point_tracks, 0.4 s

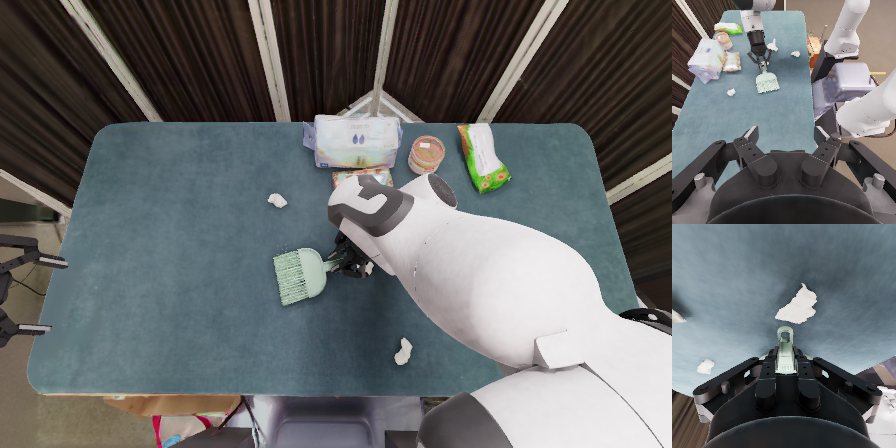R 2 86 830, -53 44 73, 24 90 -37, 20. L -413 105 528, 56 30 77, 1 93 -37, 85. Camera 850, 0 -37 -93
0: (367.9, 240.5, 0.743)
1: (334.9, 253.4, 0.838)
2: (339.1, 269.9, 0.823)
10: (-62.6, 281.1, 0.436)
11: (42.8, 333.2, 0.509)
12: (63.0, 261.1, 0.548)

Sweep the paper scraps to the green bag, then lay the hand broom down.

0: (352.6, 236.3, 0.651)
1: (330.3, 254.8, 0.755)
2: (332.5, 263.8, 0.748)
10: (-62.6, 281.1, 0.436)
11: (42.7, 333.3, 0.509)
12: (62.9, 261.2, 0.548)
